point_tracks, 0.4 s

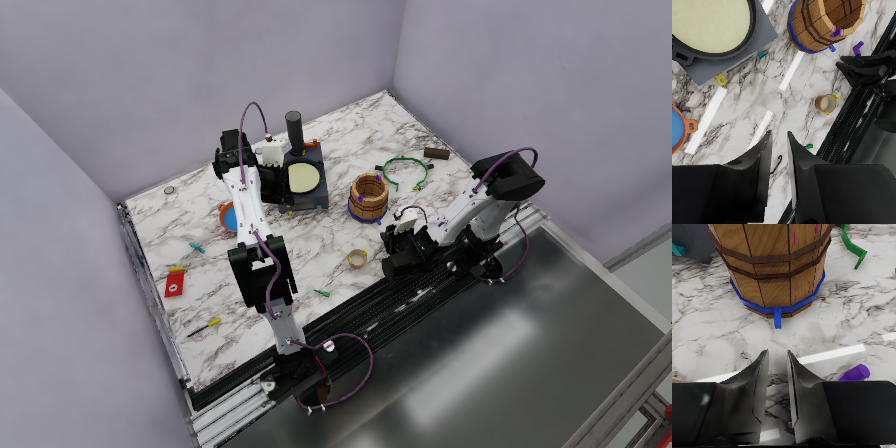R 158 26 1053, -39 -57 73, 92 -33 24, 21. L -125 -67 904, 51 1 86, 85 14 -51, 17. Camera 940, 0 -53 -85
0: (408.0, 257.1, 0.966)
1: (381.2, 234.6, 1.048)
2: (392.8, 230.2, 1.058)
10: (256.7, 195.0, 0.801)
11: (294.3, 199.4, 0.895)
12: (283.6, 198.1, 0.914)

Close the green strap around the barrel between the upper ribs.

0: (408.2, 257.0, 0.961)
1: (381.3, 233.1, 1.040)
2: (393.1, 228.4, 1.049)
10: (256.7, 195.1, 0.801)
11: (294.5, 199.5, 0.895)
12: (283.5, 198.1, 0.914)
